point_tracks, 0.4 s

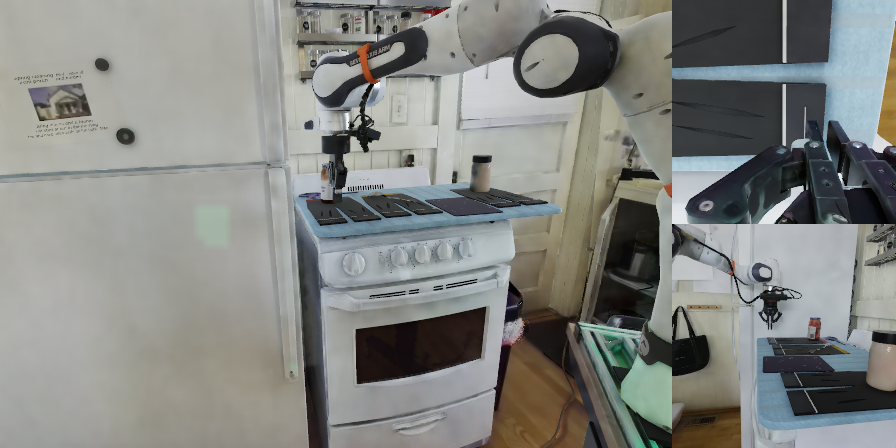R 3 -71 920, 2 96 26, 22 25 -94, 11. Camera 311, -4 -96 -28
0: (336.0, 151.3, 0.888)
1: (335.8, 196.4, 0.934)
2: (338.3, 198.4, 0.905)

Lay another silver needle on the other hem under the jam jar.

0: (388.3, 145.6, 0.900)
1: (385.9, 190.0, 0.950)
2: (390.5, 192.3, 0.917)
